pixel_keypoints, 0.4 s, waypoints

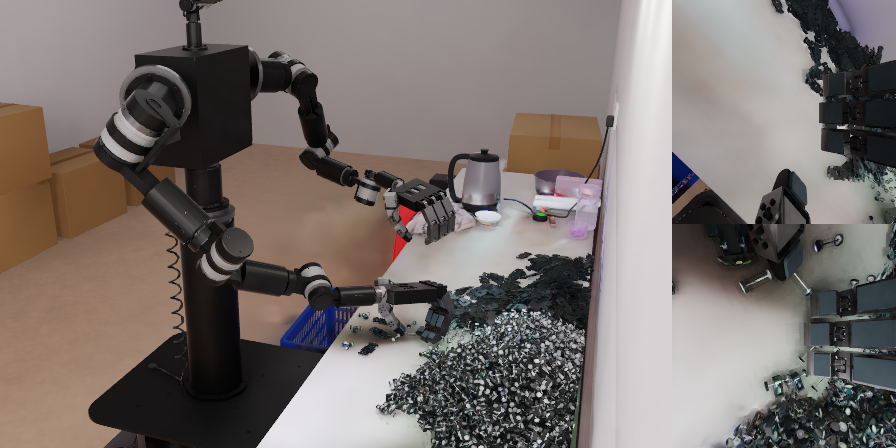R 197 280 1856, -2 98 20, -96 -7 27, 30, tips -109 -67 130, -103 -104 125, -77 -120 129, -54 -139 122. L 248 45 2154, 12 90 41, 93 4 -37, 46, tips -109 63 133, -110 115 134, -86 134 134, -64 154 126. Camera 907, 0 -94 -34

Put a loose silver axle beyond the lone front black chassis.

R579597500585665500569662499t500500500i500500499m504505497r504506497 L580467500592523501574522499t500500500i500500500m500500500r500500500
